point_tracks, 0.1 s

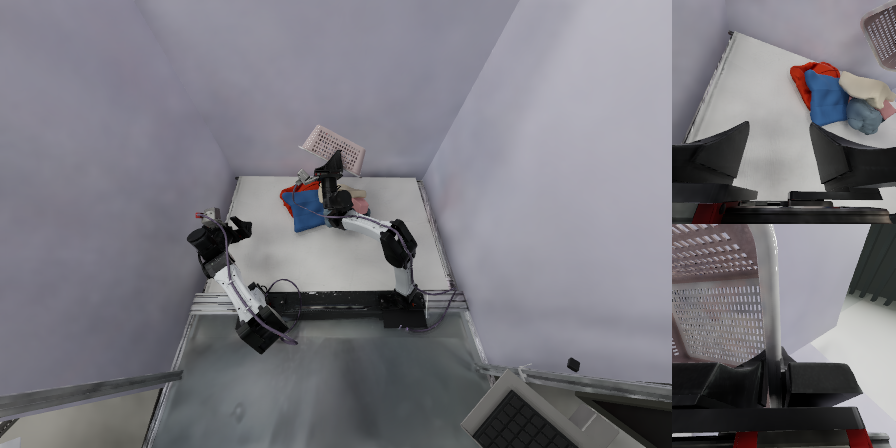R 0 -255 753, -9 -100 -5, 16 3 -99, 11. L -393 7 835, 1 -68 73, 95 -22 -22, 88. Camera 957, 3 -52 -85
0: (338.9, 187.0, 0.758)
1: (335.4, 155.4, 0.769)
2: (336.7, 152.7, 0.738)
10: (227.4, 248.5, 0.748)
11: (250.6, 222.8, 0.824)
12: (228.0, 228.6, 0.847)

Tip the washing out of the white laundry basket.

0: (344.0, 188.0, 0.752)
1: (342.3, 155.5, 0.756)
2: (343.8, 153.9, 0.737)
10: (227.3, 248.5, 0.748)
11: (250.6, 222.8, 0.824)
12: (228.0, 228.5, 0.847)
